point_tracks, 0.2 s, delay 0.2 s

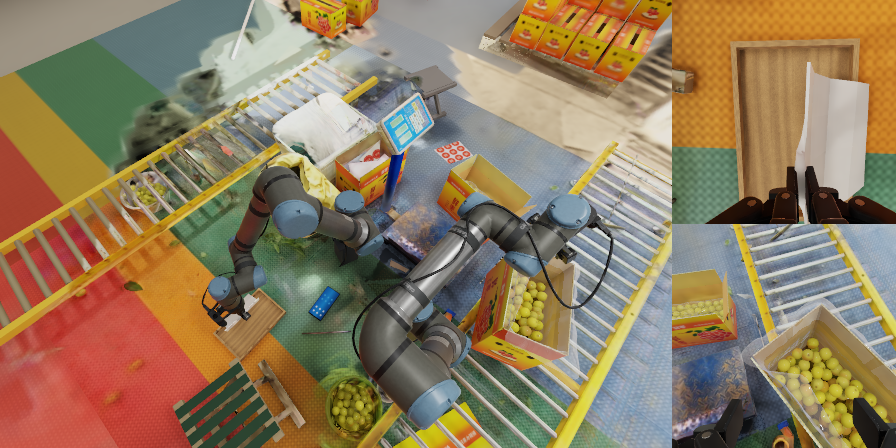R 616 57 962, 43 28 86, 45 76 -47, 87. L -393 377 1383, 0 53 85, -77 -54 33, 9. Camera 1534, 0 -53 -85
0: (553.0, 233.3, 0.858)
1: (533.9, 229.5, 0.987)
2: (561.3, 258.6, 0.937)
10: (235.0, 304.6, 1.282)
11: (240.0, 311.7, 1.388)
12: (244.7, 316.0, 1.379)

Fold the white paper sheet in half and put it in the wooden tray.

10: (247.7, 316.6, 1.287)
11: (252.5, 323.4, 1.392)
12: (255.8, 326.5, 1.385)
